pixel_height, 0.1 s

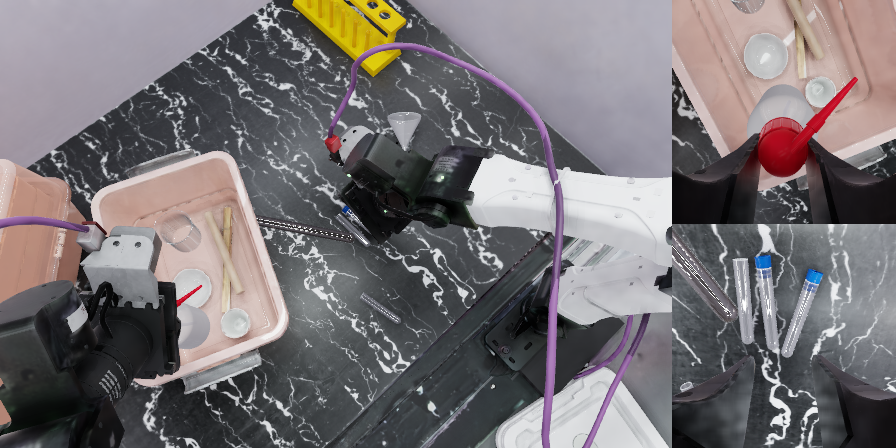R 75 709 239, -29 91 31, 72 -1 70, 44. L -206 563 56, 2 79 61, 100 1 -5, 33. Camera 776, 0 95 30, 100 -1 0

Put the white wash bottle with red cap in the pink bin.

R380216067500500500499 L167322180495504498487
